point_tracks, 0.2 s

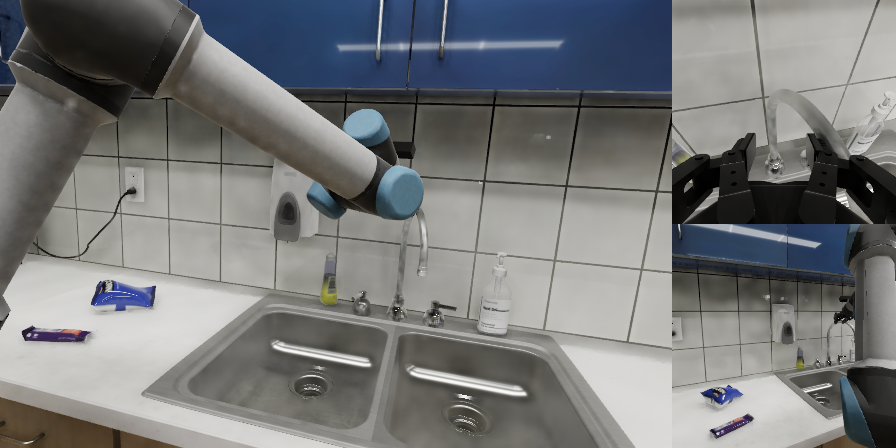R 152 -35 869, 36 46 81, 88 13 -46, 45. Camera 429, 6 -98 -17
0: (387.4, 181.3, 0.772)
1: (386.7, 208.0, 0.884)
2: (412.8, 210.9, 0.855)

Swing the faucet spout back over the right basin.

0: (400.0, 183.0, 0.766)
1: (394.2, 209.4, 0.880)
2: (421.1, 212.2, 0.855)
